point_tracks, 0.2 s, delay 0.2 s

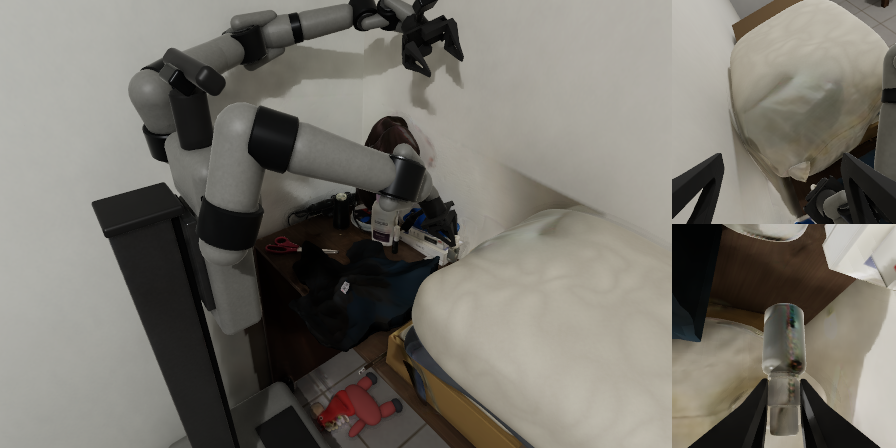R 312 45 1067, 53 82 22, 49 -51 71, 20. L 229 -341 850, 43 83 -36, -89 45 -4, 75. Camera 763, 0 -83 -56
0: (431.1, 203.5, 1.040)
1: (450.6, 244.8, 1.053)
2: (454.8, 236.7, 1.081)
10: (415.5, 27.1, 0.893)
11: (424.1, 73.2, 0.848)
12: (463.4, 54.1, 0.852)

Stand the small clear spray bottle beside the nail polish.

0: (414.4, 198.7, 1.035)
1: (438.2, 235.0, 1.065)
2: (438.4, 227.7, 1.091)
10: (415.6, 27.1, 0.893)
11: (423.8, 73.4, 0.848)
12: (463.8, 54.0, 0.852)
